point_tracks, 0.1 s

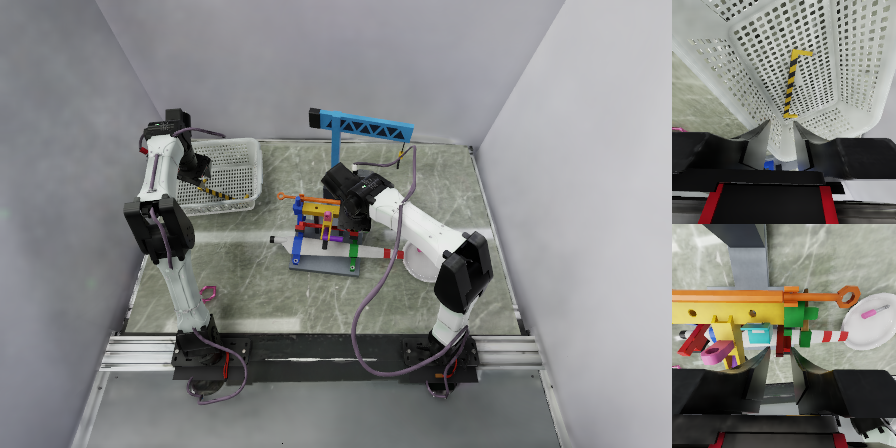R 48 7 916, 2 9 100, 99 12 -3, 32. L -403 -132 1003, -23 28 93, 27 -90 34, 38. Camera 952, 2 -50 -86
0: (354.6, 222.4, 0.796)
1: (343.9, 225.2, 0.917)
2: (362.6, 227.5, 0.915)
10: (197.2, 162.6, 0.891)
11: (207.3, 172.3, 1.012)
12: (199.5, 188.7, 0.993)

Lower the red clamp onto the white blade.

0: (354.6, 222.4, 0.796)
1: (344.0, 225.2, 0.917)
2: (362.6, 227.4, 0.915)
10: (205.7, 160.4, 0.922)
11: (213.0, 165.5, 1.042)
12: (205.5, 181.5, 1.028)
